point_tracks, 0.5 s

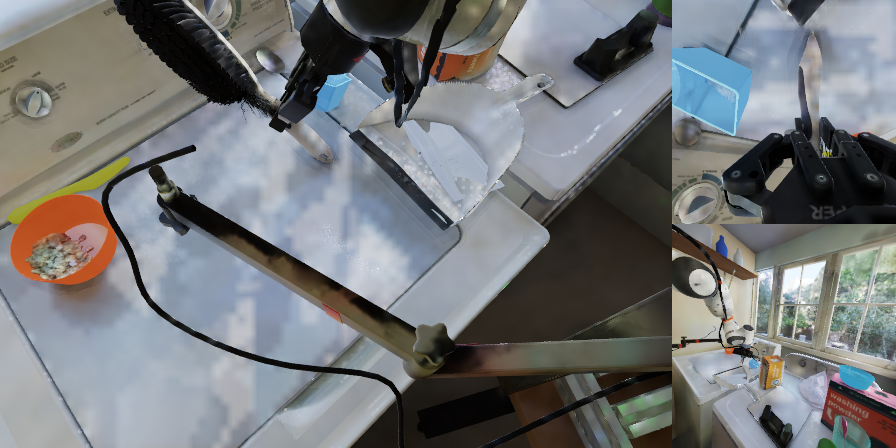R -75 -148 589, -55 49 68, -10 77 -63, 23. Camera 533, 0 -46 -89
0: (328.4, 48.7, 0.508)
1: (284.2, 106.2, 0.603)
2: (278.3, 125.4, 0.575)

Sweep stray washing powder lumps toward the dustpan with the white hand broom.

0: (335.4, 54.7, 0.502)
1: (288.0, 115.5, 0.591)
2: (285.2, 124.7, 0.578)
